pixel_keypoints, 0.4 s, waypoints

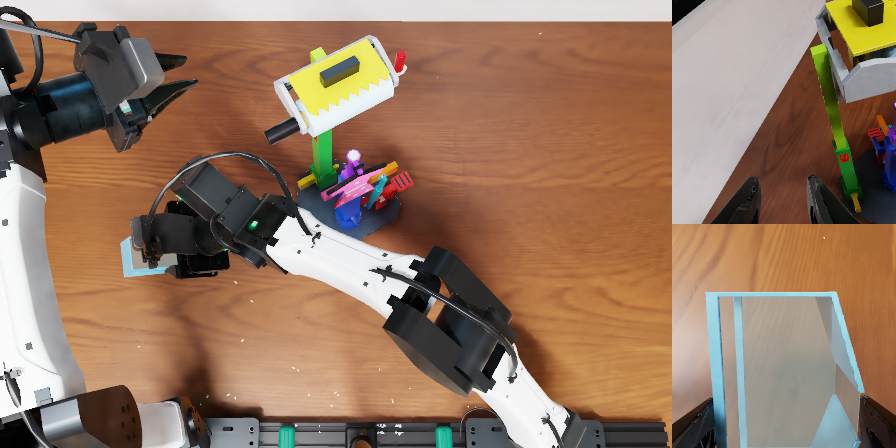R -246 34 835, -74 22 63, -16 -98 14, 64. L -165 -158 600, 78 -40 48, 43 90 5, 22. Camera 909, 0 -33 -94

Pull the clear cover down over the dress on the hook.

R418515508353557488350513478 L241357504358326509342282514
